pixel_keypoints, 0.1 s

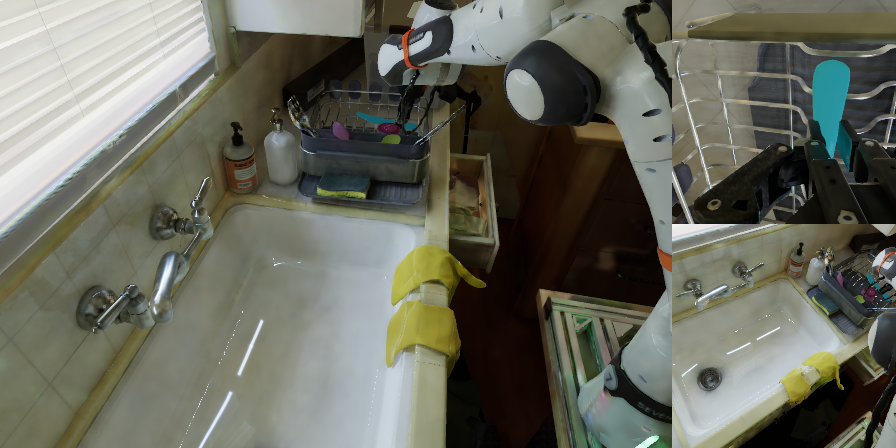R 175 -282 1157, -11 50 86, -19 84 -51, 18. Camera 828, 0 -75 -66

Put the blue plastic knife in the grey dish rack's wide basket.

R573296506561343500560351508
